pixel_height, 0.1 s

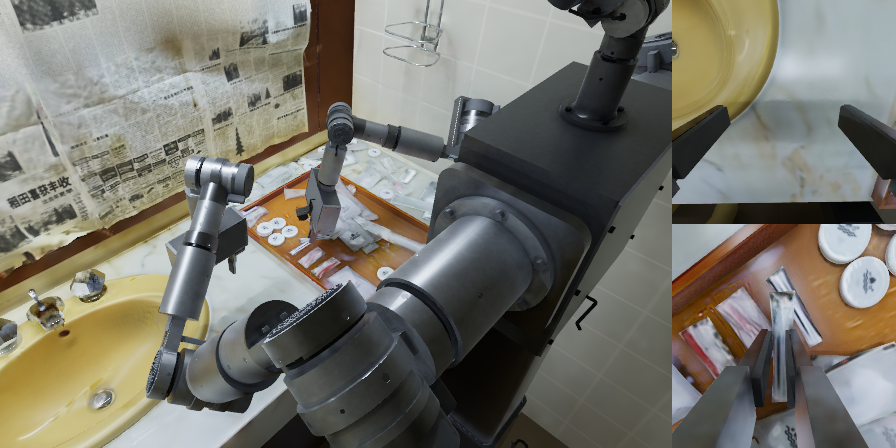R -59 810 852, -23 97 -5, -21 0 98, 8. L -254 751 657, -8 99 9, 70 -1 71, 77. Camera 864, 0 67 74, 100 0 0

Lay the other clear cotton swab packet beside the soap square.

R299233052500465500495 L216279113500500500499
